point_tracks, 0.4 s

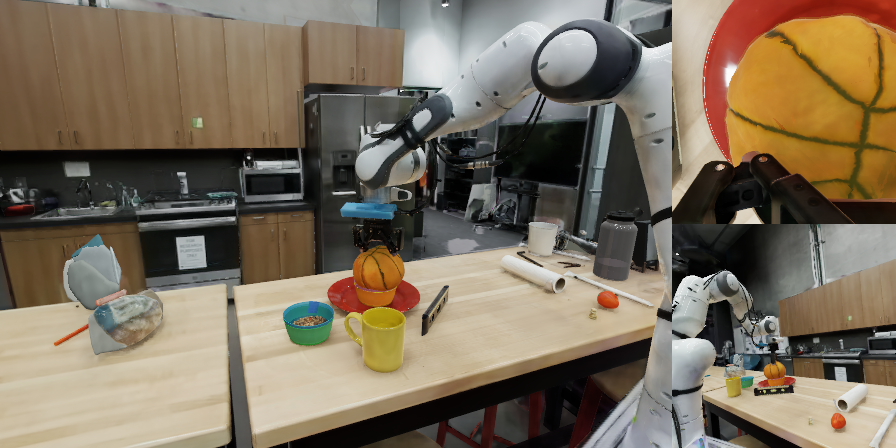R 117 103 952, 5 98 20, -87 -6 49, 70. Camera 451, -1 -97 -24
0: (377.5, 218.8, 0.927)
1: (394.1, 263.6, 0.930)
2: (363.6, 259.9, 0.974)

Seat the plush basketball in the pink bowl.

0: (377.5, 218.6, 0.932)
1: (385.4, 262.3, 0.949)
2: (368.7, 259.5, 0.973)
